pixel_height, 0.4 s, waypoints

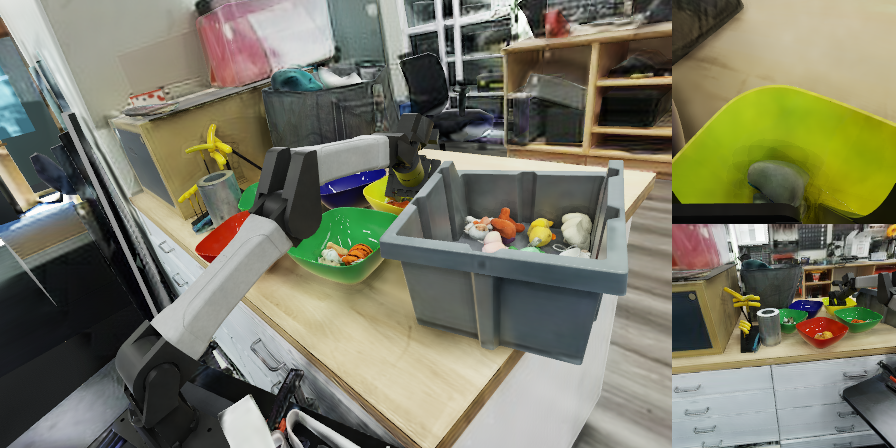R 98 413 813, 18 65 74, 91 18 -38, 62. Camera 437, -11 46 88, 98 22 0

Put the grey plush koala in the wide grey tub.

R411203019502497498492
